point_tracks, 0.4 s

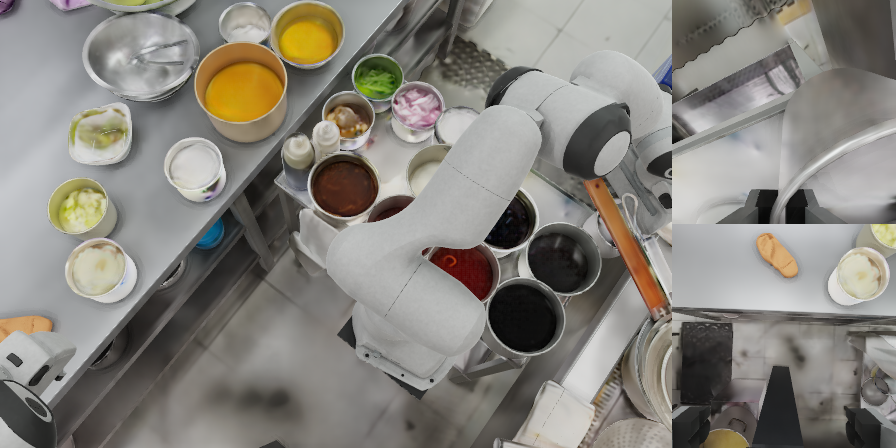R -441 258 913, 1 28 96, 59 -78 22, 78. L 595 -45 1358, -45 46 77, 43 86 -26, 4. Camera 1306, 0 -29 -96
0: (-9.0, 398.5, 0.798)
1: (11.8, 428.1, 0.902)
2: (58.4, 372.1, 0.924)
10: (655.1, 174.7, 1.266)
11: (611.8, 207.8, 1.355)
12: (605.9, 198.5, 1.361)

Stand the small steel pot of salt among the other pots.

10: (655.1, 141.5, 1.255)
11: (612.5, 178.6, 1.342)
12: (607.2, 171.0, 1.348)
